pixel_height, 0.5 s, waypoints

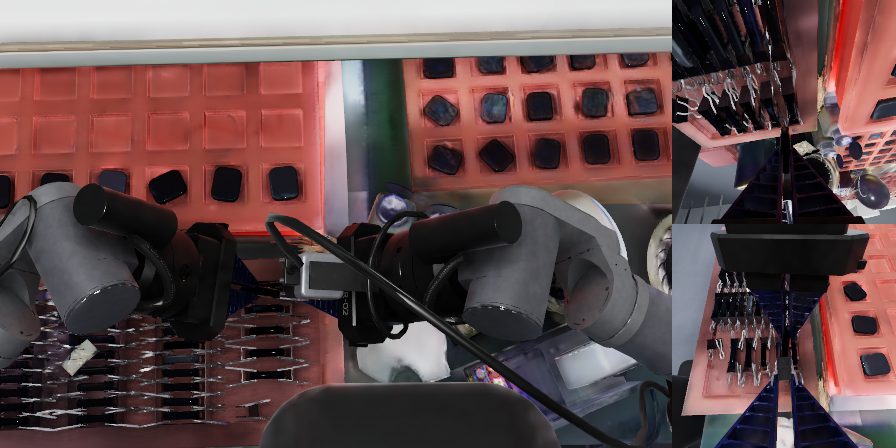R -31 940 117, -70 71 -2, -2 0 100, 14. L -95 968 120, 41 91 1, 12 -6 99, 9. Camera 1062, 0 98 20, 100 0 0

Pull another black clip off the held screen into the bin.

R312319110500500505486 L252289094550611501491
